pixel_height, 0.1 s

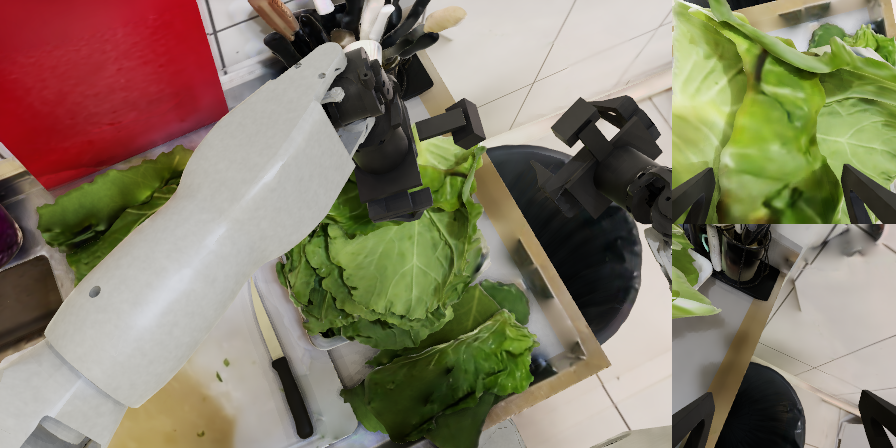R 273 774 374, -34 61 72, 67 -38 64, 89. L 77 764 311, 34 94 -5, 16 -11 -98, 79. Camera 1009, 0 95 33, 100 0 0

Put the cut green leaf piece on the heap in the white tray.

R568137237500500500499 L404184244500501501511
